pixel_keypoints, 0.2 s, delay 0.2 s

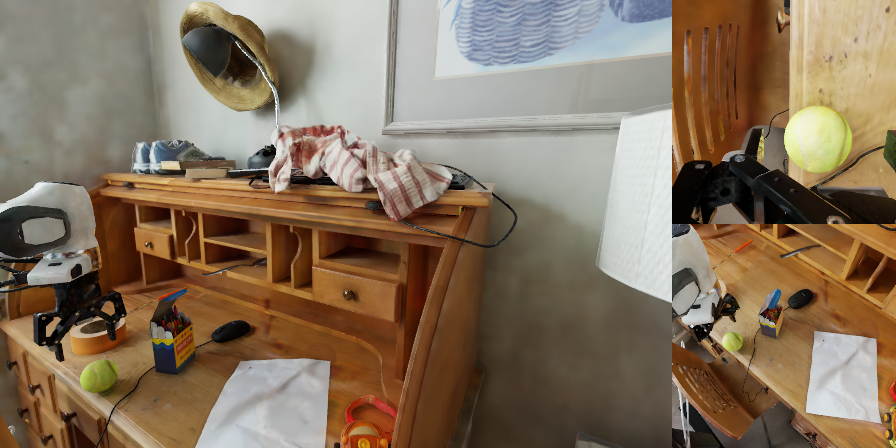R -517 263 690, 3 99 16, 55 -15 82, 89. Camera 478, 0 -98 -20

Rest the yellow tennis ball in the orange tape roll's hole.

R256646498231751492293708500
